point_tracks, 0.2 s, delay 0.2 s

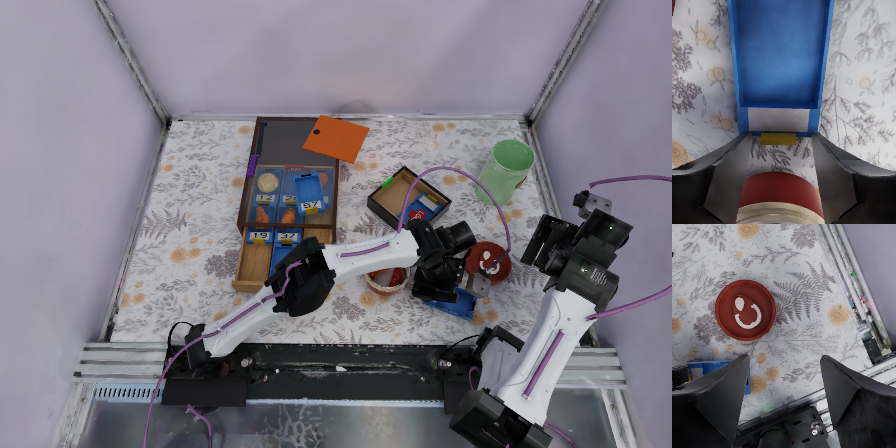R 428 67 814, 32 -20 93, 90 37 -23, 64. L 230 157 979, 40 59 70, -36 81 -47, 54. Camera 966, -2 -49 -87
0: (560.3, 276.2, 0.703)
1: (527.7, 249.2, 0.824)
2: (570.3, 265.4, 0.805)
10: (418.2, 263.2, 0.895)
11: (427.2, 302.5, 0.962)
12: (434.8, 275.6, 0.996)

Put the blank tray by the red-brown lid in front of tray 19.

0: (560.4, 276.2, 0.703)
1: (527.6, 249.2, 0.824)
2: (570.4, 265.4, 0.805)
10: (418.5, 262.6, 0.893)
11: (427.8, 301.9, 0.961)
12: (435.5, 274.5, 0.995)
